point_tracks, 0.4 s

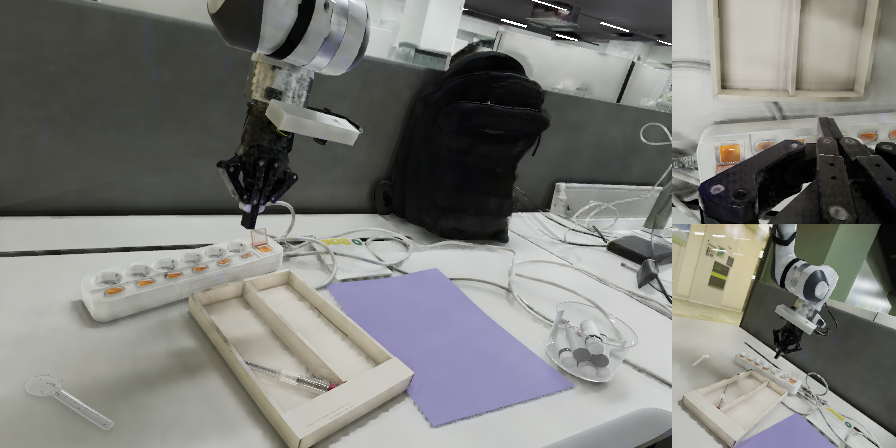R -128 -6 622, -25 94 23, -70 -1 -72, 0. Camera 382, 17 -91 -37
0: (266.8, 140.0, 0.594)
1: (254.9, 220.4, 0.629)
2: (243.2, 220.1, 0.615)

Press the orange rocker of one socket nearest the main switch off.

0: (261.8, 144.4, 0.615)
1: (248.1, 221.1, 0.651)
2: (237.1, 220.8, 0.637)
